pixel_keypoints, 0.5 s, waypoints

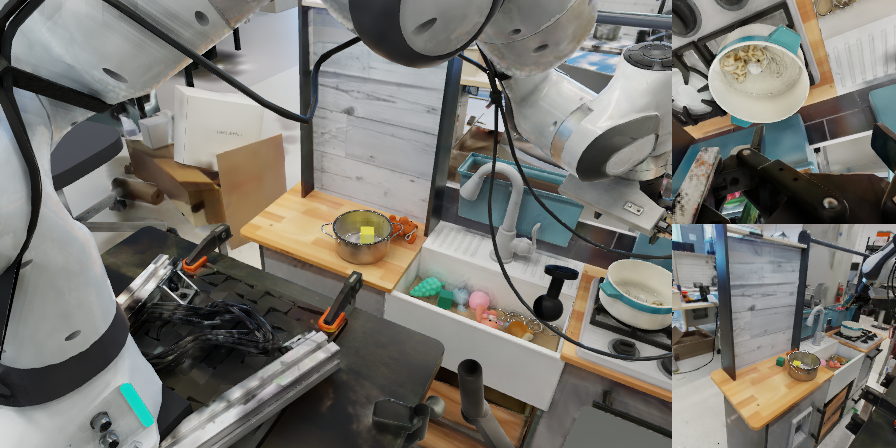R 486 8 820, 33 61 72, -61 -44 65, 89. Camera 663, -1 -81 -58

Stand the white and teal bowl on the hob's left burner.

R787444501814540500747492503
